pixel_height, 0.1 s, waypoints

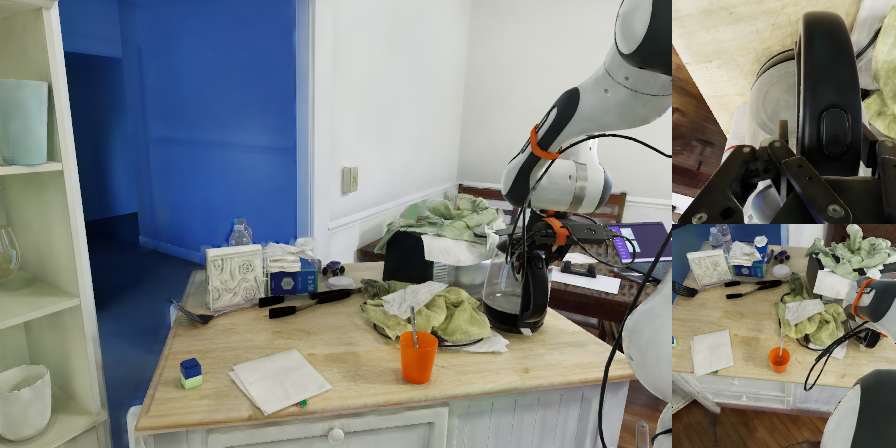R 464 337 984, 0 94 34, -100 0 2, 56. Camera 507, 0 23 97, 100 -2 0

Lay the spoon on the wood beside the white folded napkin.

R531273163497501500509
